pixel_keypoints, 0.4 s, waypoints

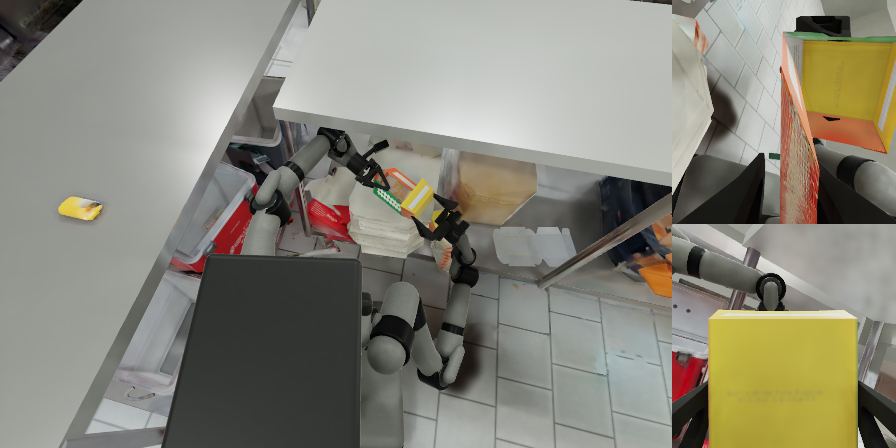R 256 -49 999, -75 -64 -15, 64 -76 3, 85. L 150 -111 1052, 77 63 3, 4 0 -100, 25. Camera 1449, -2 -47 -88

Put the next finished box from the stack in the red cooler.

R617514500577493500598456500 L519408500550445505548447495
